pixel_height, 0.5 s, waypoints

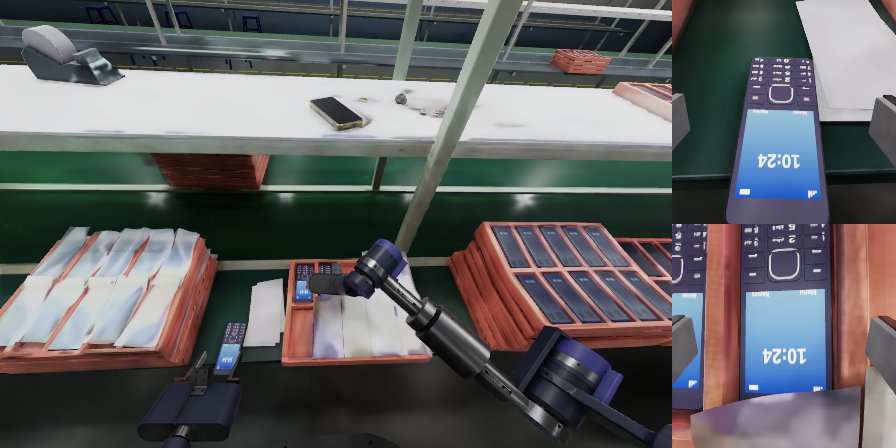R 19 681 369, -15 87 47, 99 15 4, 76. L -245 690 169, 0 50 87, 100 -1 0, 80. Camera 754, 4 74 67, 100 -5 0

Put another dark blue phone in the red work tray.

R331278114500500500504 L221358063500500500501
